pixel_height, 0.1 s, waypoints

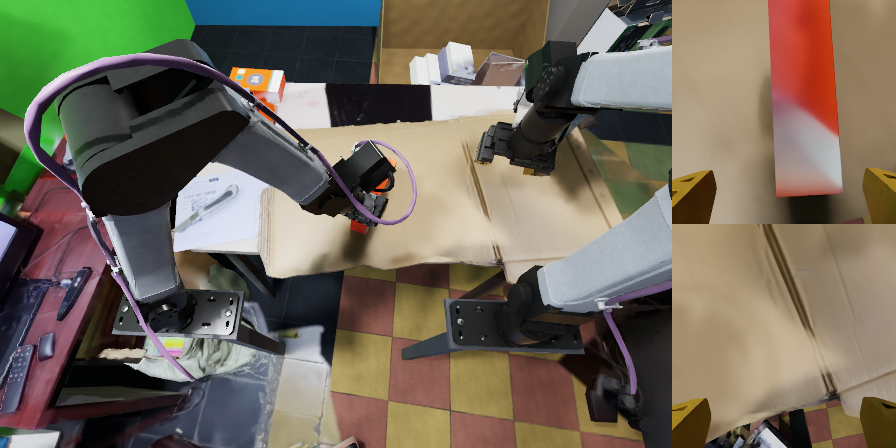R 327 528 376, 11 98 19, 95 -5 -32, 71. L 35 597 335, 25 86 45, 88 -1 -47, 73. Camera 744, -2 91 42, 100 2 0

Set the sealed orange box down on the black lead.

R505166221500499505501 L361199146504496499501
